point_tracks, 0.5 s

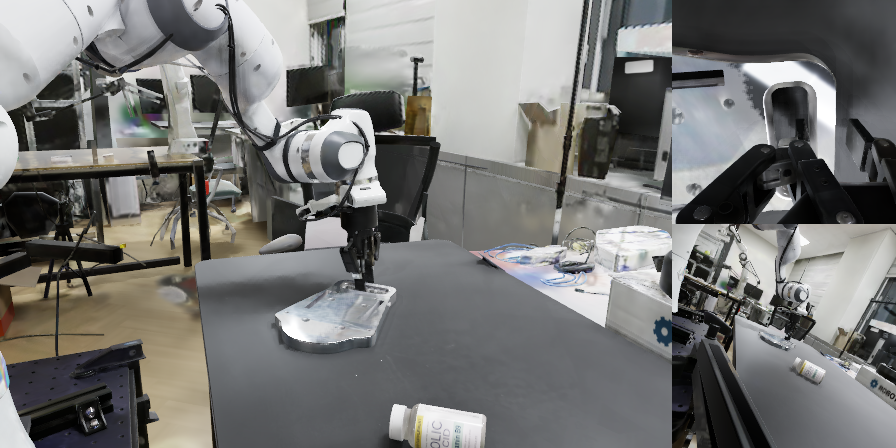R 58 118 1093, 8 97 22, 50 -23 84, 34. Camera 417, 0 -97 -25
0: (360.1, 224.7, 1.067)
1: (358.0, 285.4, 1.070)
2: (369.9, 277.0, 1.116)

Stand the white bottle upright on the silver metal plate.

0: (361.0, 182.6, 1.043)
1: (357.9, 245.6, 1.041)
2: (371.6, 237.7, 1.095)
